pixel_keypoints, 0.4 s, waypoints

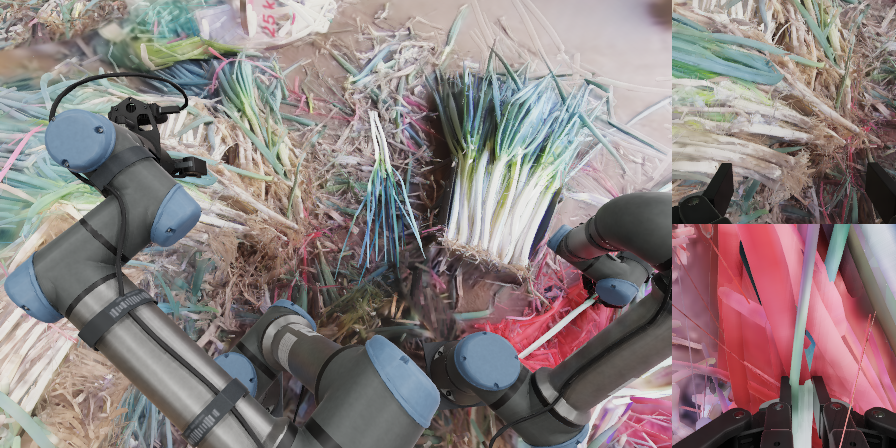R 788 233 1171, 10 58 80, 51 66 -55, 16. L -321 -98 766, -4 1 100, 100 -9 4, 87. Camera 1232, -1 -47 -88

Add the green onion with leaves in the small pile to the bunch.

R783574458761600458767608465 L315413500369424500313431500
